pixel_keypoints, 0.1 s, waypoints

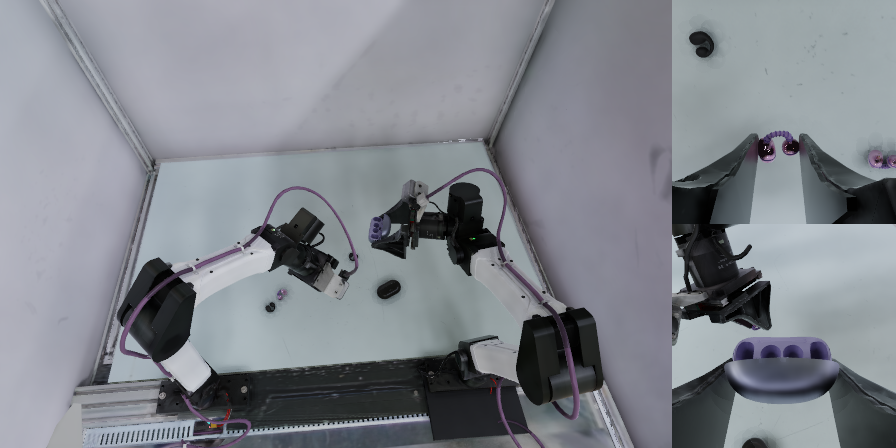R 96 16 864, -97 -7 23, 19 -81 55, 64. L -49 114 972, 46 39 80, -51 85 -12, 29. Camera 956, -2 -56 -83

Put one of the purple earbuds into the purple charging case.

R597517501541523514544499487 L450535481484561475489536471
